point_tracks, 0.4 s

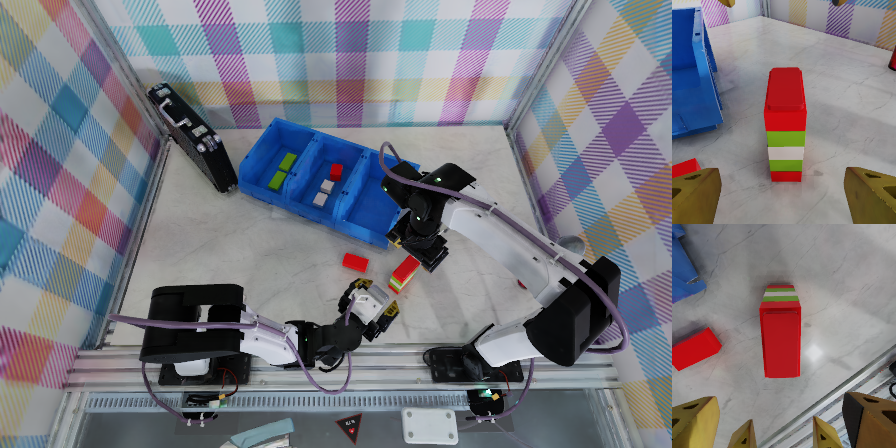R 164 65 745, 2 49 87, 72 60 -36, 66. L 99 158 772, 66 -49 57, 73 59 -34, 64. Camera 852, -1 -50 -87
0: (423.2, 227.3, 0.641)
1: (396.6, 241.9, 0.761)
2: (428.0, 267.0, 0.730)
10: (345.9, 330.5, 0.705)
11: (395.2, 307.4, 0.758)
12: (366.1, 282.4, 0.787)

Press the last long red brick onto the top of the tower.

done
